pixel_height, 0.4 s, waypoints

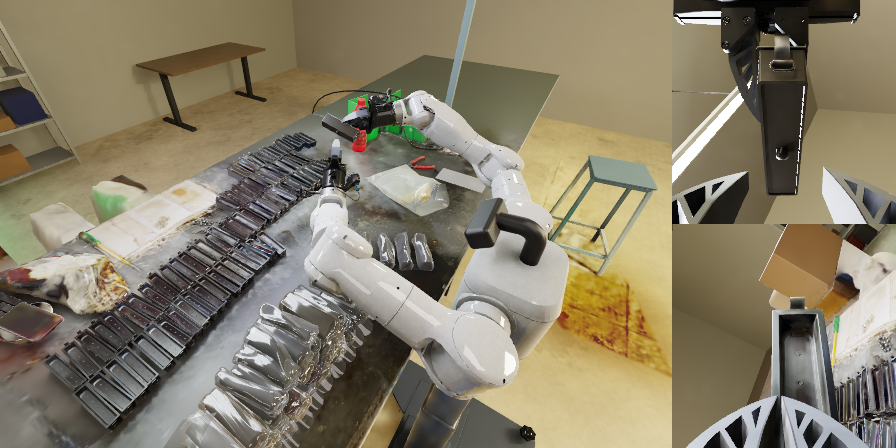R 30 428 1000, -98 9 -16, 0 88 48, 3. L 1 477 941, 7 -48 87, 0 88 48, 50. Camera 819, 0 65 76, 100 0 0

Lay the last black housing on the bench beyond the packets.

R345124391500500500497 L338132368500500500501
